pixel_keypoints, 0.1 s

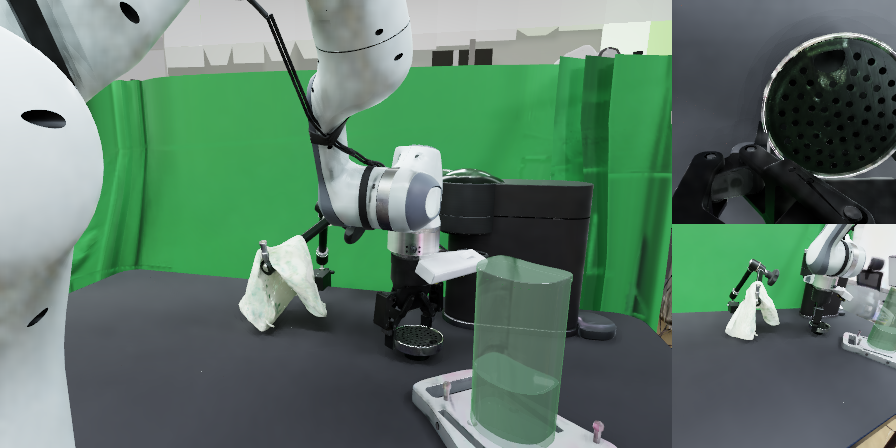R 131 211 807, -1 98 20, -82 11 -57, 80. Camera 388, 0 -98 -20

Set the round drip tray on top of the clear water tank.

R575559492584649479560662506
